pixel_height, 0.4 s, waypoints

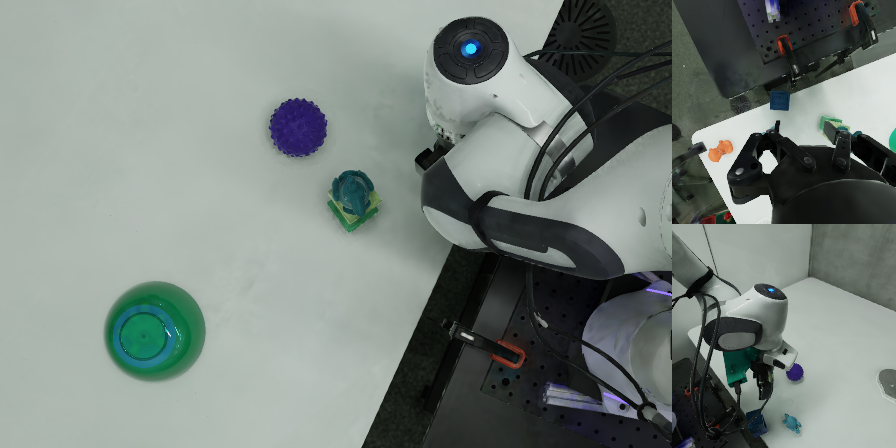R 168 1144 145, 13 98 -14, -73 0 -69, 78. Camera 1363, 0 100 4, 100 0 0

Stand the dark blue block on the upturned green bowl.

R493137170487506489499
